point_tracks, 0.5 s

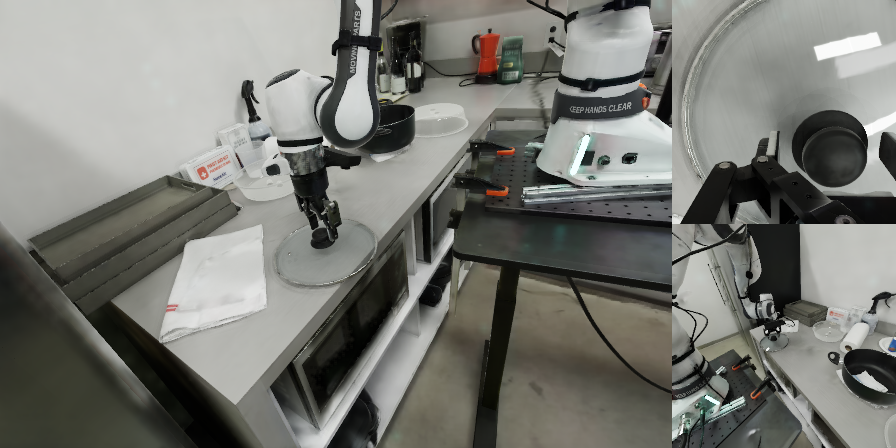R -29 20 763, 20 82 54, 60 33 -73, 75. Camera 472, -18 -82 -54
0: (311.5, 187.3, 0.699)
1: (312.5, 225.8, 0.798)
2: (336.0, 240.0, 0.729)

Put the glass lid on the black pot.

0: (311.1, 187.6, 0.698)
1: (311.2, 226.2, 0.797)
2: (334.8, 240.9, 0.728)
